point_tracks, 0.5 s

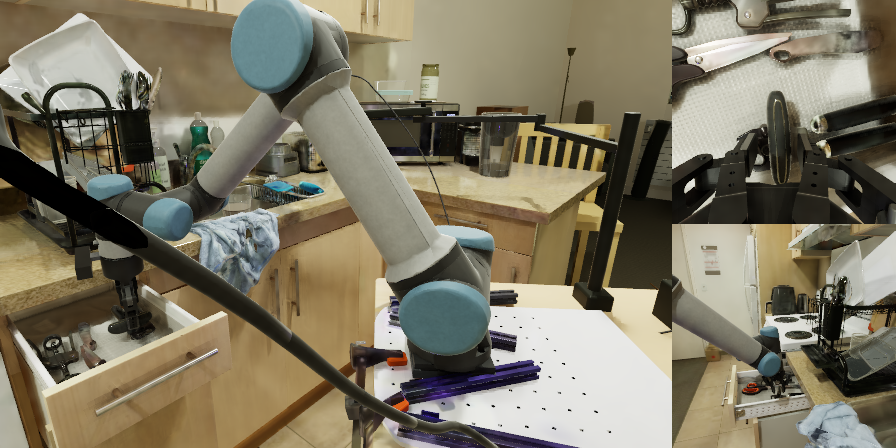R -434 194 882, -5 91 40, -49 -37 79, 36. Camera 370, 0 -95 -31
0: (123.2, 265.9, 0.834)
1: (133.1, 322.7, 0.860)
2: (130.3, 308.3, 0.904)

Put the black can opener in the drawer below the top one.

0: (124.8, 268.2, 0.837)
1: (134.7, 324.3, 0.865)
2: (132.0, 310.7, 0.906)
